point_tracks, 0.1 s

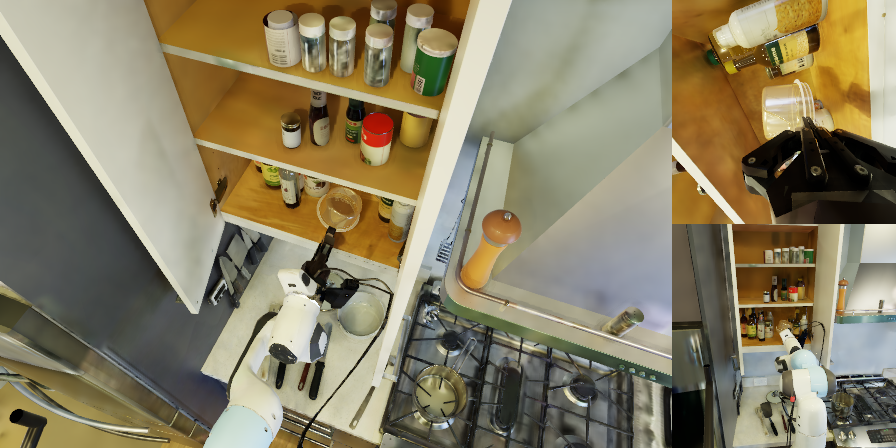R -13 21 1142, 31 -77 55, -30 47 83, 2. Camera 1609, 0 -55 -83
0: (315.6, 270.2, 1.076)
1: (332.1, 230.1, 1.133)
2: (329.7, 233.9, 1.151)

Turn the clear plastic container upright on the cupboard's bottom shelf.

0: (316.4, 269.2, 1.075)
1: (332.9, 229.2, 1.133)
2: (330.2, 232.5, 1.149)
